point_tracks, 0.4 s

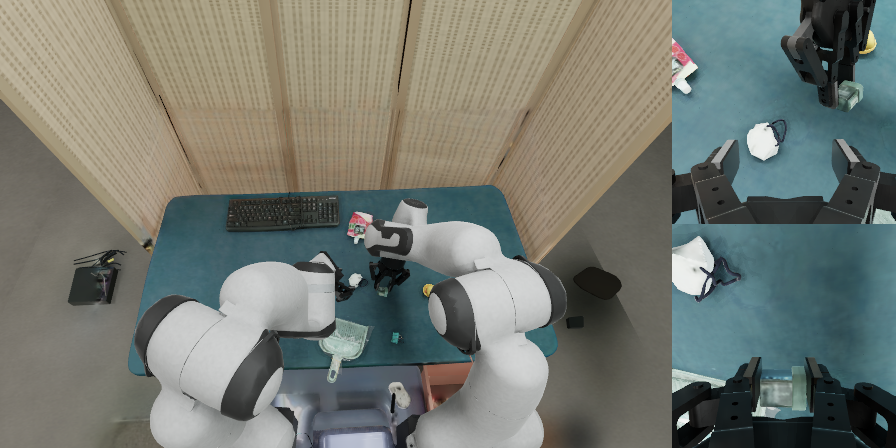R 155 204 1204, -20 80 57, 98 21 5, 29. L 27 174 1144, 59 9 81, 55 69 -47, 65. Camera 1193, 1 -57 -82
0: (393.7, 258.9, 1.135)
1: (375.9, 284.6, 1.202)
2: (390.4, 287.6, 1.205)
10: (320.8, 281.6, 1.047)
11: (352.4, 290.6, 1.124)
12: (337.2, 269.8, 1.164)

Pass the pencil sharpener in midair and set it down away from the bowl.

0: (386.2, 251.2, 1.162)
1: (367.8, 277.9, 1.217)
2: (373.1, 281.0, 1.214)
10: (320.8, 281.5, 1.047)
11: (352.3, 290.5, 1.124)
12: (337.1, 269.7, 1.164)
